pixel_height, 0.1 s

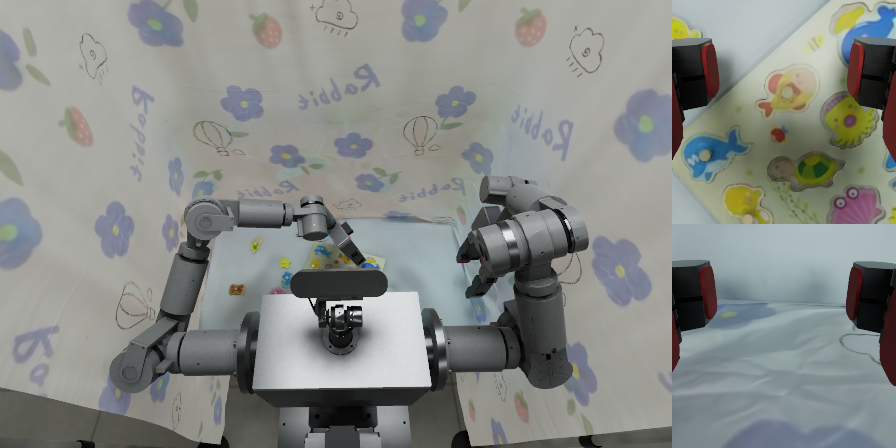R 416 1089 509, -1 100 2, -4 -2 100, 106. L 30 1177 672, 26 94 22, 50 7 -86, 106. Camera 1245, -2 83 55, 100 2 0

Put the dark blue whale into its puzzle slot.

R468276156500500500500 L351248067500500500499
